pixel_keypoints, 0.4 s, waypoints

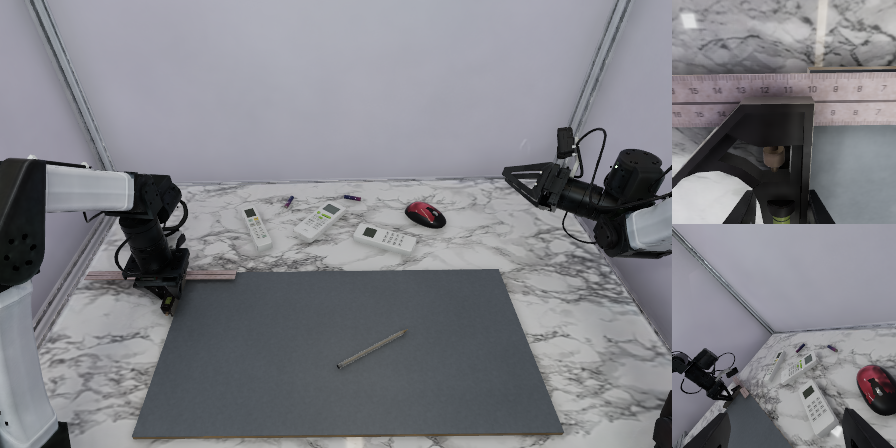R 322 -87 781, -82 -37 45, 44 9 89, 67. L -319 132 815, 1 75 66, 100 -2 0, 29. Camera 656, -1 -76 -65

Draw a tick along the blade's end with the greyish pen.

R744463500672422497676436503 L318524468355591473324591477
